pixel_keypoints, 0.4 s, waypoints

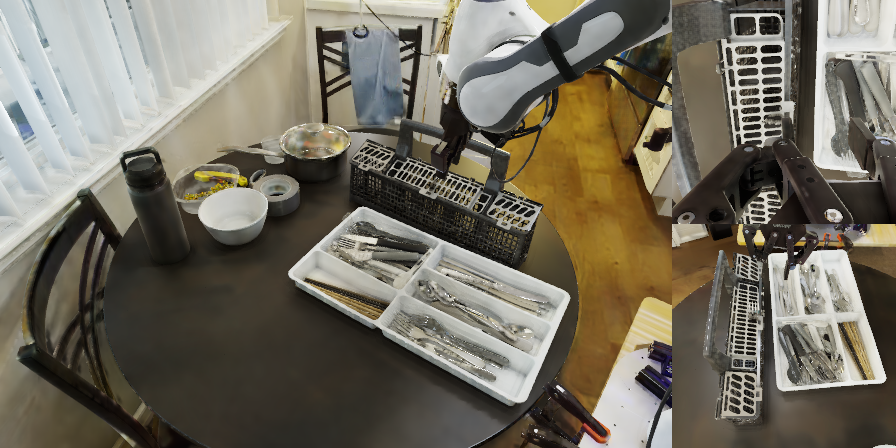R 220 -114 902, 2 59 80, -61 64 -46, 44. Camera 742, -1 -76 -64

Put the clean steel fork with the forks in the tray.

R627347551615396550600419556
